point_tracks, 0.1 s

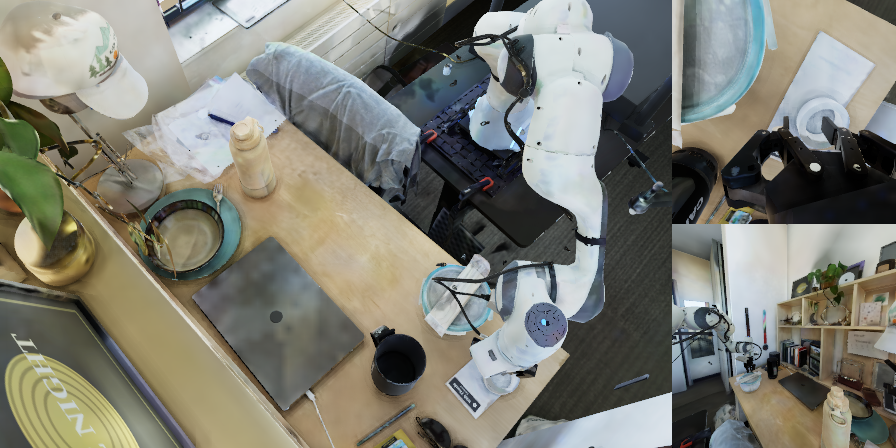R 349 314 1153, 2 44 90, 90 38 -20, 46. Camera 1219, -1 -45 -89
0: (508.1, 353.6, 1.045)
1: (478.6, 358.6, 1.160)
2: (507.5, 371.4, 1.146)

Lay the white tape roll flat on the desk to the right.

0: (506.2, 358.7, 1.056)
1: (476.8, 363.9, 1.169)
2: (505.5, 376.9, 1.156)
